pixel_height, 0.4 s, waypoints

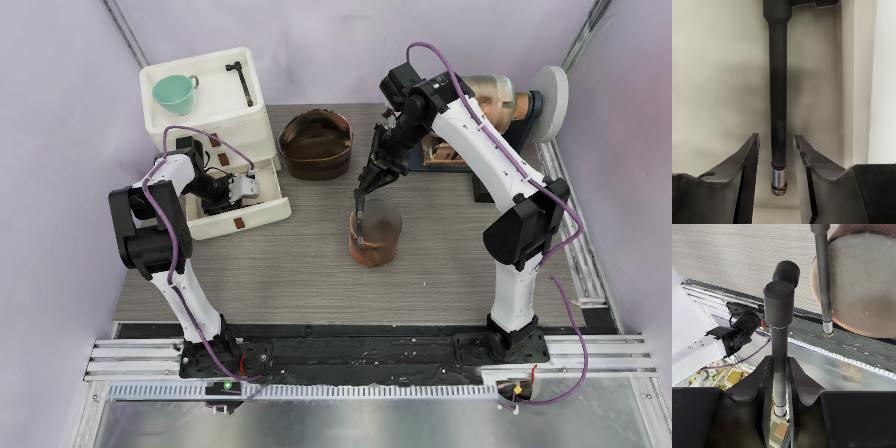R 37 663 465, -51 86 -2, 84 50 -20, 11. L -323 879 551, 36 91 19, 12 16 -98, 24. Camera 909, -3 87 49, 100 4 0

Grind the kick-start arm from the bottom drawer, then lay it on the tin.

R371188217520482471489 L227207031500500500499
